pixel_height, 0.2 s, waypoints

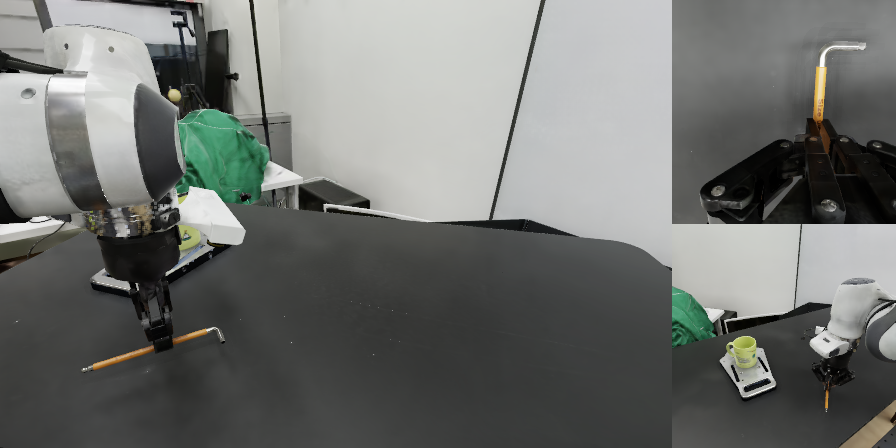R -219 326 329, -3 100 0, 52 2 -86, 7. Camera 374, 1 43 90, 100 -2 0

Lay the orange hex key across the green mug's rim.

R160279106501499497493
